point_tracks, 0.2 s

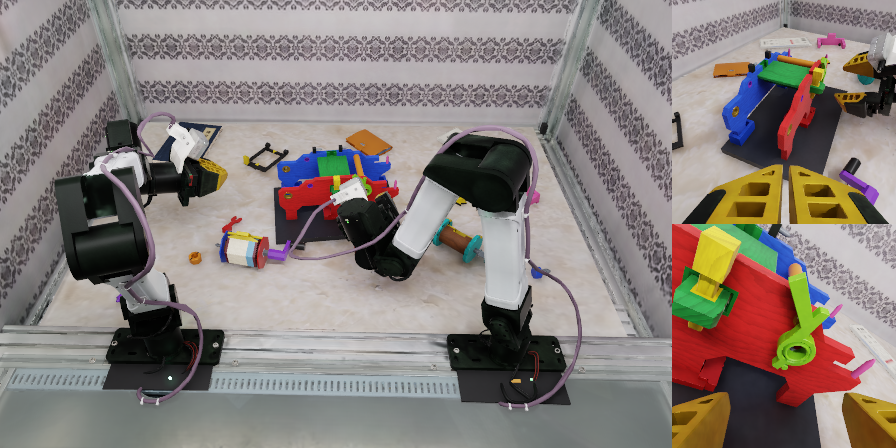R 64 -37 1111, 1 -51 86, 86 -43 -27, 59. L -221 -94 1019, 83 -11 54, 49 60 -63, 0. Camera 820, 0 -73 -69
0: (369.1, 236.9, 1.008)
1: (350.3, 214.7, 1.122)
2: (383.3, 198.0, 1.100)
10: (158.0, 178.8, 0.954)
11: (223.1, 177.8, 1.013)
12: (219.4, 172.2, 1.026)

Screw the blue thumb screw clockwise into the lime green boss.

0: (370.2, 234.6, 1.000)
1: (351.0, 210.9, 1.112)
2: (385.0, 195.4, 1.092)
10: (157.9, 178.7, 0.954)
11: (223.0, 177.7, 1.013)
12: (219.4, 172.1, 1.025)
